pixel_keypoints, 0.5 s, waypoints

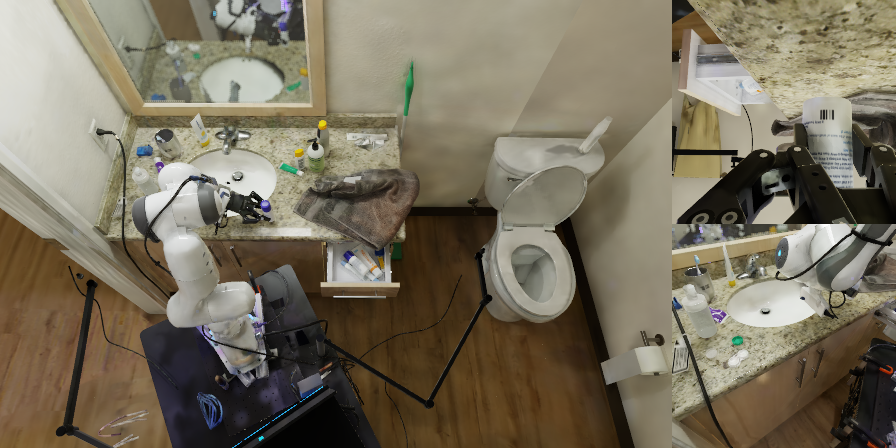R -261 -36 1661, 86 34 38, 15 -88 45, 35. Camera 1518, 0 -46 -89

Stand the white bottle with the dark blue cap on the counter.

R404470501432490506433483497
